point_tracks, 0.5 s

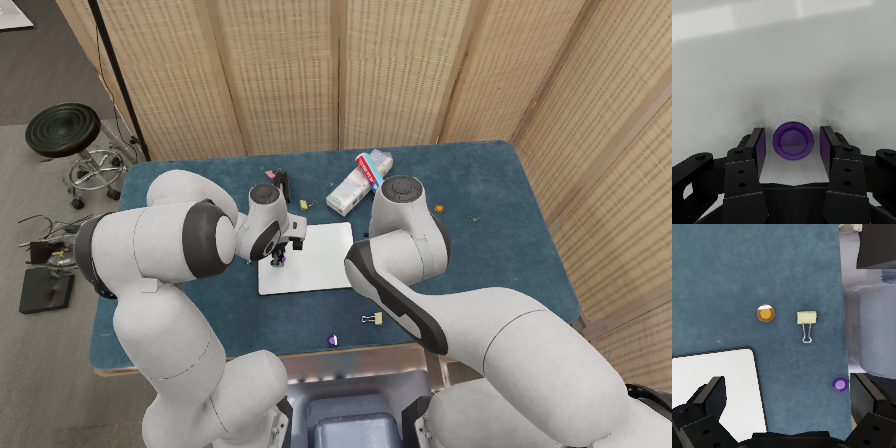R 108 110 962, -1 52 86, -1 86 -52, 85. L -166 96 1226, -1 51 86, -4 86 -51, 38. Camera 1128, 1 -51 -86
0: (387.7, 246.6, 0.860)
1: (380.9, 250.7, 0.989)
2: (382.9, 291.4, 0.935)
10: (275.8, 236.7, 1.122)
11: (279.6, 264.8, 1.211)
12: (281.7, 247.4, 1.240)

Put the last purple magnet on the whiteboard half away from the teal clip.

0: (375.4, 262.0, 0.872)
1: (370.0, 266.8, 0.997)
2: (371.2, 301.6, 0.952)
10: (271.5, 229.2, 1.082)
11: (275.8, 258.7, 1.170)
12: (278.0, 241.0, 1.200)
